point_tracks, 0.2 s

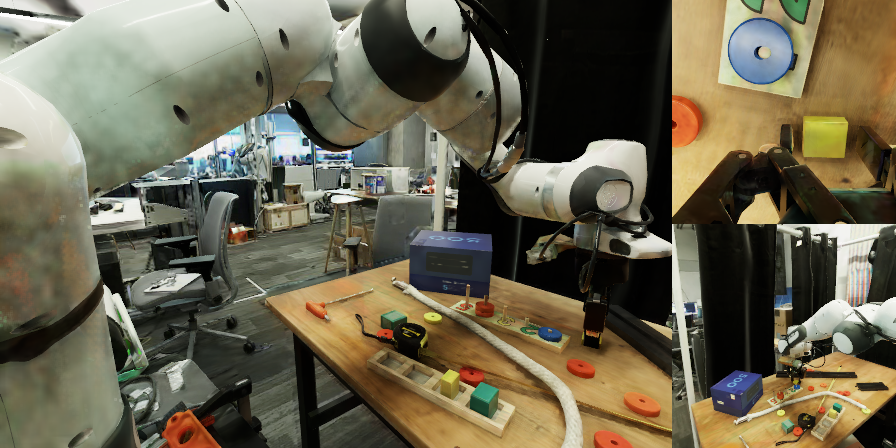R 467 204 606, 3 98 21, 63 -18 76, 47. Camera 355, -3 -98 -21
0: (600.4, 273.6, 0.581)
1: (590.7, 344.1, 0.580)
2: (592.2, 328.2, 0.631)

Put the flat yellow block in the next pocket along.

0: (600.4, 273.4, 0.581)
1: (591.2, 338.8, 0.596)
2: (591.8, 332.5, 0.616)
